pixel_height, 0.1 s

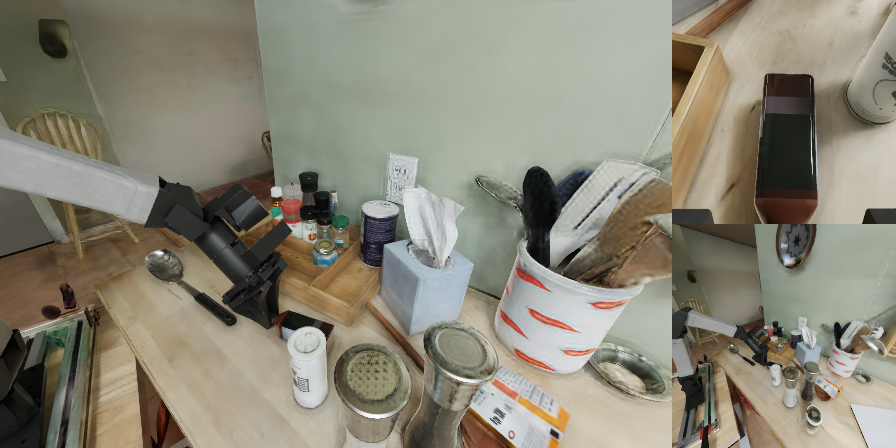R -124 392 356, 64 74 -24, -34 0 -94, 22. Camera 414, 0 48 88, 100 1 0

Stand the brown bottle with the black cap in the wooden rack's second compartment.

R263316027498524498478
